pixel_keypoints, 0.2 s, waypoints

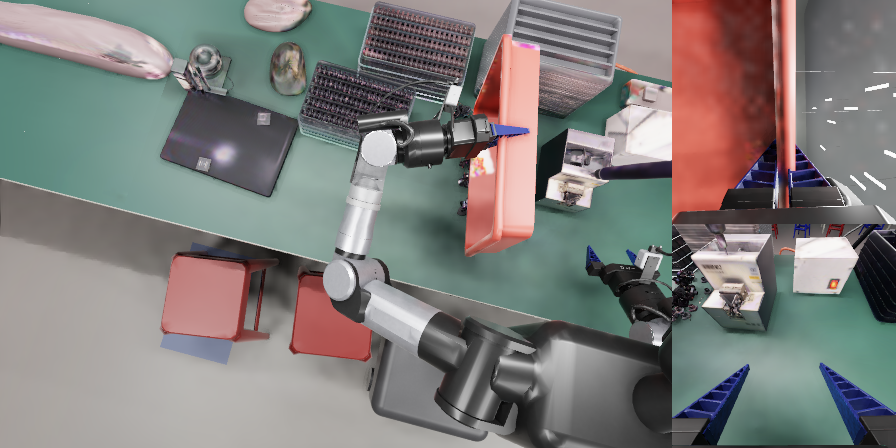R 735 71 1082, 7 -69 72, 100 10 0, 103. L 356 -176 768, 99 -16 -6, -9 -17 -98, 12. Camera 1166, 0 -15 -99

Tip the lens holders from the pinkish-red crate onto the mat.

L630380462693368493688374478
